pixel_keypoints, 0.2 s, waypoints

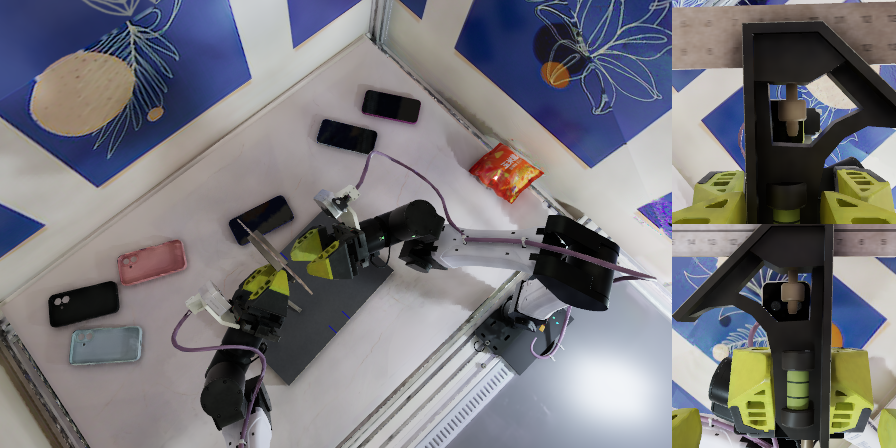R -50 60 697, -88 32 -36, -44 -22 87, 66. L -93 76 686, 45 -89 -2, 42 23 -88, 27. Camera 999, 0 -29 -96

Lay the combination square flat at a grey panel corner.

R527525501474575499454549505 L408673500443576518439569483
